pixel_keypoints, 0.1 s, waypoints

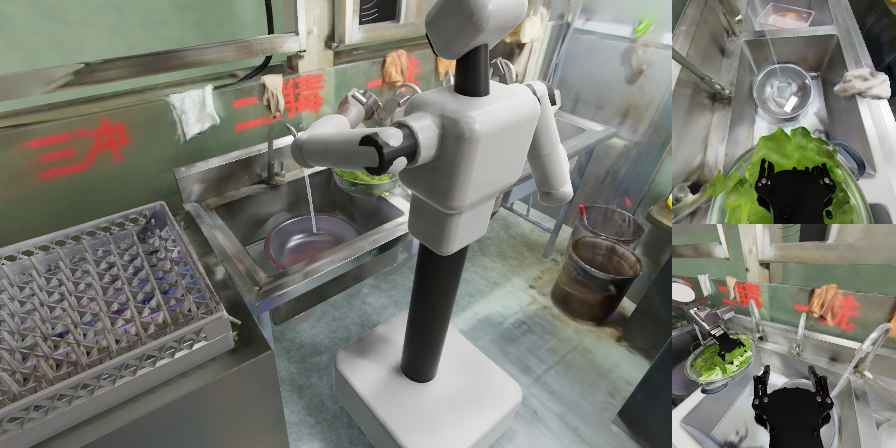R 436 -425 1430, -82 -10 57, 53 -53 66, 70. L 212 -269 1460, 51 39 77, 57 52 -64, 53. Camera 768, 0 -80 -60

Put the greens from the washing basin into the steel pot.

L543365501561397508553389495
